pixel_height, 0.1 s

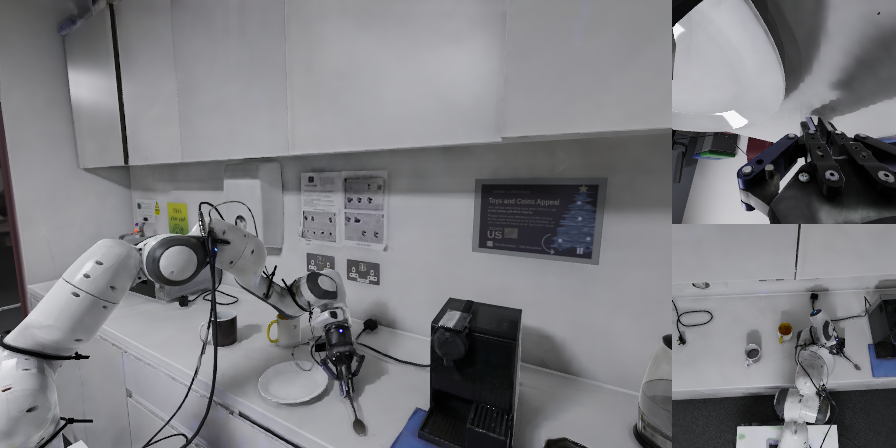R 24 543 786, 14 70 -70, 98 2 22, 12. Camera 562, 0 14 99, 100 1 0

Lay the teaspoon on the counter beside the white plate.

R349391019500502498488
